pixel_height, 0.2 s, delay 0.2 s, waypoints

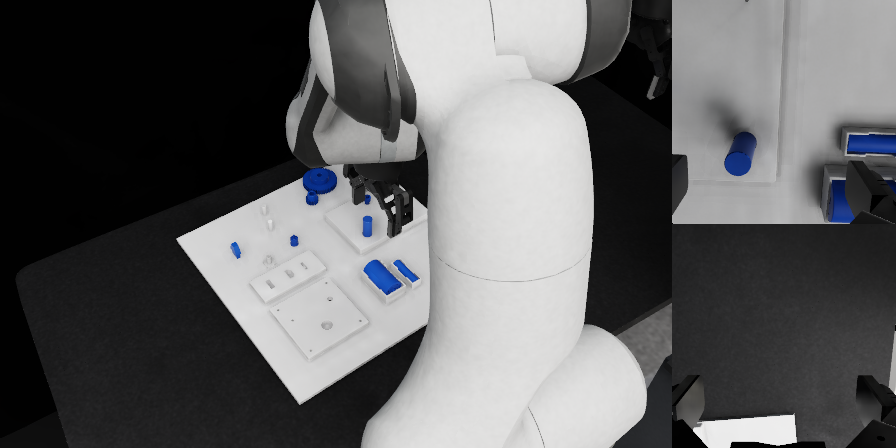R 401 577 825, -1 100 0, 50 0 -86, 85. L 50 807 781, -1 100 -1, 58 0 -81, 85. Camera 884, -1 73 69, 100 2 0

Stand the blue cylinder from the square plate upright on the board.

L369214069497501499501
